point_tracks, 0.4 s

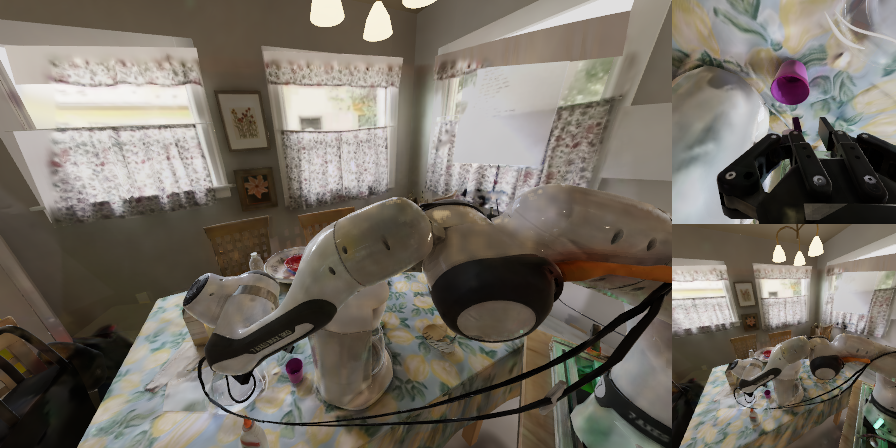R -147 365 629, 39 69 61, -81 -5 58, 27. Camera 663, -7 -93 -36
0: (262.3, 331.6, 0.556)
1: (292.2, 349.9, 0.616)
2: (281.5, 343.8, 0.643)

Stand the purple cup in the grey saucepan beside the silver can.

0: (262.1, 332.7, 0.556)
1: (291.5, 352.4, 0.613)
2: (280.8, 346.2, 0.641)
